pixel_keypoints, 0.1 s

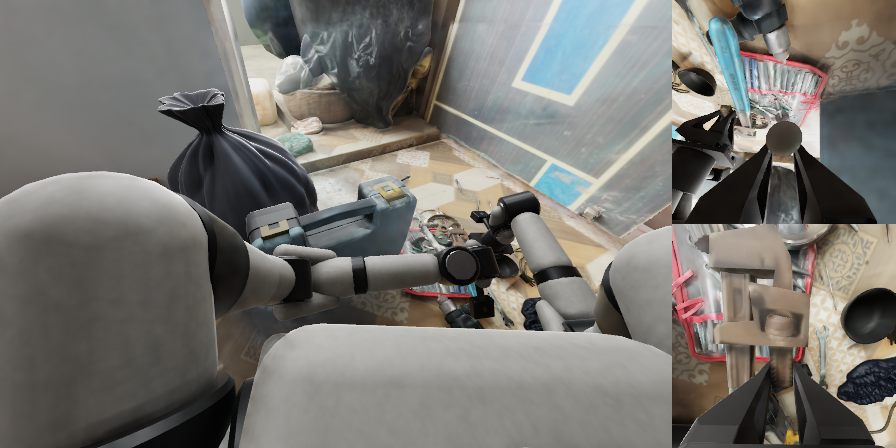R 435 101 707, 0 55 83, 100 0 -1, 22. L 305 115 587, 11 26 96, -98 16 7, 21. Base. Camera 733, 0 -69 -73

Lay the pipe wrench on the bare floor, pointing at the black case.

R661519500635548500641548500 L639560500613567498621565501 B490500500
